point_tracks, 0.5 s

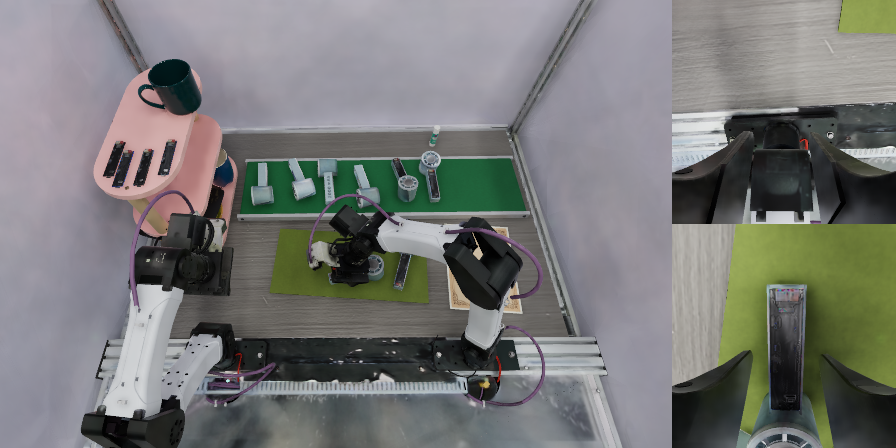R 35 133 993, -40 53 75, -19 -84 50, 55. L -268 142 822, 4 17 98, 100 3 -4, 46. Camera 966, -2 -49 -87
0: (369.7, 252.3, 0.903)
1: (351.8, 286.5, 0.974)
2: (346.1, 261.1, 1.012)
10: (193.5, 287.4, 0.704)
11: (230.4, 288.0, 0.821)
12: (201.4, 286.9, 0.824)

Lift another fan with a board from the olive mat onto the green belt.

0: (369.5, 252.2, 0.903)
1: (351.4, 285.6, 0.975)
2: (346.1, 261.2, 1.011)
10: (193.6, 287.5, 0.704)
11: (230.5, 288.2, 0.821)
12: (201.4, 287.0, 0.824)
